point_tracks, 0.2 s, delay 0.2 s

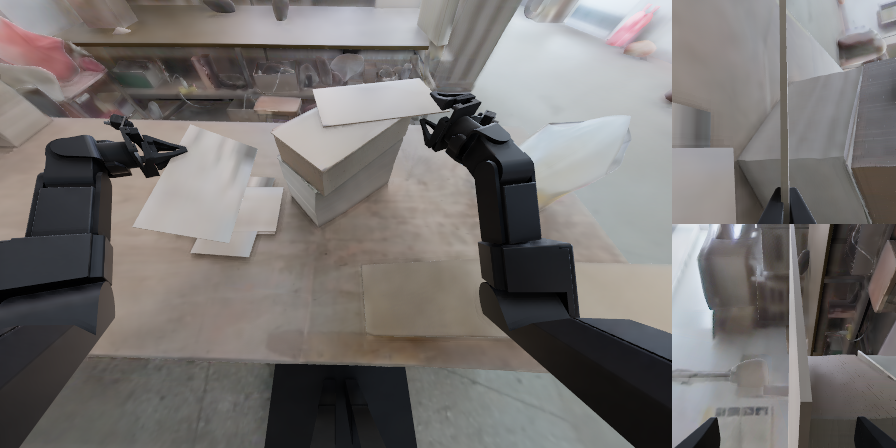R 227 -278 455, -42 -78 46, 1 51 86, 59. L -395 -188 481, 75 -34 57, 46 -37 -81, 2. Base. Camera 526, 0 -50 -86
0: (466.7, 137.1, 0.399)
1: (437.3, 90.8, 0.421)
2: (423.3, 124.9, 0.489)
10: (114.7, 156.4, 0.412)
11: (180.5, 147.3, 0.472)
12: (182.3, 153.3, 0.490)
base: (0.000, 0.000, 0.000)

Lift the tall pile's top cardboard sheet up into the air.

0: (465.6, 136.9, 0.401)
1: (436.7, 90.4, 0.422)
2: (422.4, 125.1, 0.491)
10: (151.2, 182.5, 0.502)
11: (202.6, 172.2, 0.561)
12: (203.6, 176.4, 0.577)
